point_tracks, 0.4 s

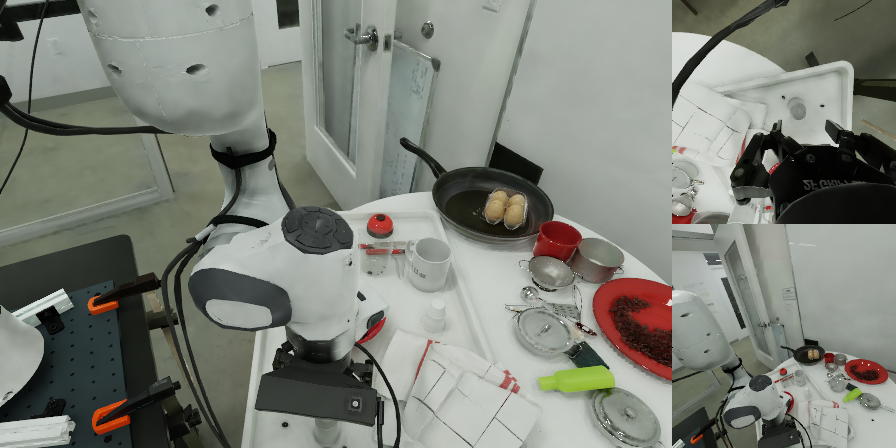R -18 262 612, 0 76 65, -99 -9 11, 72. Camera 710, 0 -76 -65
0: (322.4, 353.3, 0.533)
1: (354.7, 401.2, 0.606)
2: (294.5, 392.6, 0.617)

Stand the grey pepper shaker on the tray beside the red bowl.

0: (323.8, 370.2, 0.552)
1: (355.0, 414.8, 0.625)
2: (296.7, 406.2, 0.635)
